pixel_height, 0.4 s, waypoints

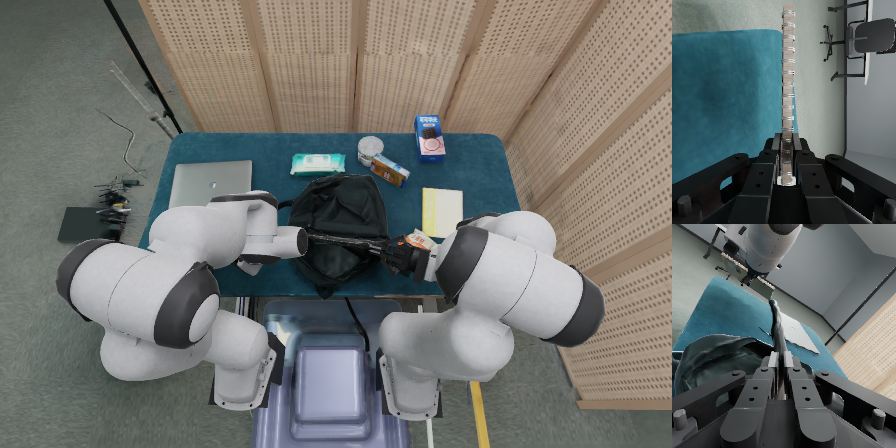R 112 952 413, -92 15 35, 21 -56 80, 5. L -374 978 438, -86 47 18, -45 -88 16, 8. Camera 1134, -1 89 46, 100 1 0

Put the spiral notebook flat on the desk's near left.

R375259149522499492495 L207246106500488510492
